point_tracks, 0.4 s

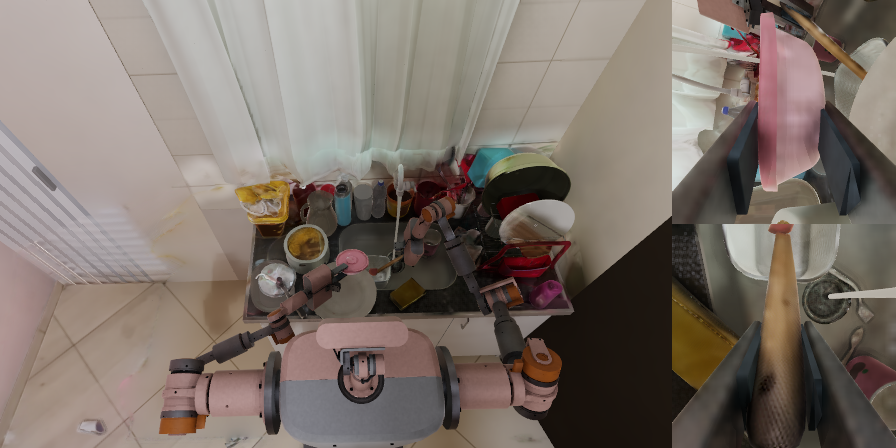R 253 123 1463, -11 52 84, 8 -84 53, 16. L 26 161 1375, 73 -41 54, 2 81 59, 27. Camera 1504, -3 -55 -84
0: (413.5, 241.4, 1.362)
1: (404.5, 261.6, 1.453)
2: (404.3, 252.9, 1.473)
10: (317.3, 287.6, 1.311)
11: (343.7, 275.3, 1.389)
12: (343.5, 265.3, 1.361)

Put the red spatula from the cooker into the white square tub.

0: (409.7, 248.9, 1.406)
1: (399.9, 267.5, 1.498)
2: (399.8, 260.4, 1.514)
10: (317.3, 287.6, 1.310)
11: (343.7, 274.7, 1.387)
12: (343.5, 265.9, 1.363)
